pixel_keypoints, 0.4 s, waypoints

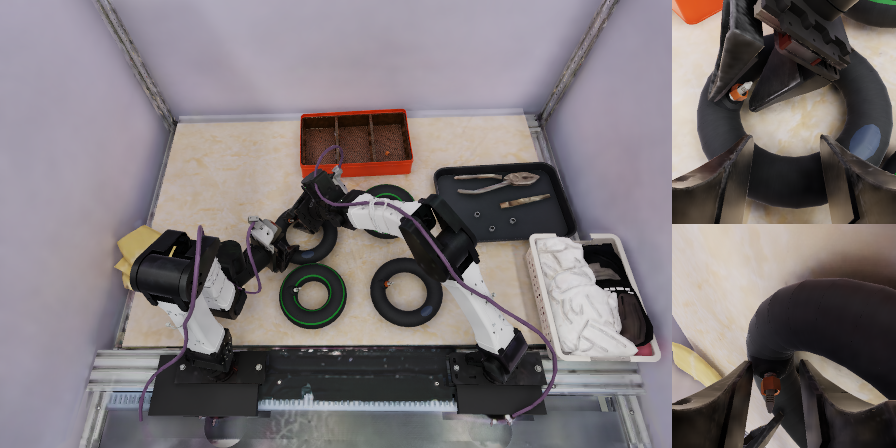R -115 -14 1089, -52 -2 85, 64 66 40, 35. L -123 43 1040, 63 -56 53, 77 56 -32, 50. Camera 979, -4 -48 -88

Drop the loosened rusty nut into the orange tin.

R480491494453481496463501490 L417580507461550514443530514
